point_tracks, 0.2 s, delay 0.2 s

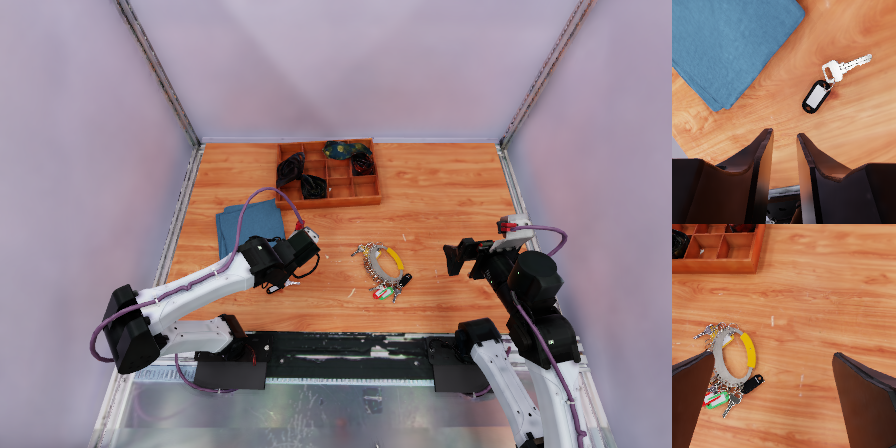R 293 48 752, -20 -66 72, 98 -10 18, 88. L -162 121 883, -9 -2 100, 77 64 8, 20. Camera 944, -1 -51 -86
0: (496.2, 288.3, 0.665)
1: (444.9, 248.0, 0.742)
2: (489.0, 242.7, 0.762)
10: (269.2, 278.1, 0.763)
11: (280.2, 274.7, 0.884)
12: (268.4, 265.2, 0.881)

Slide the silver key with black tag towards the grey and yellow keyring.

10: (286.5, 275.7, 0.781)
11: (288.6, 280.6, 0.898)
12: (280.4, 268.1, 0.898)
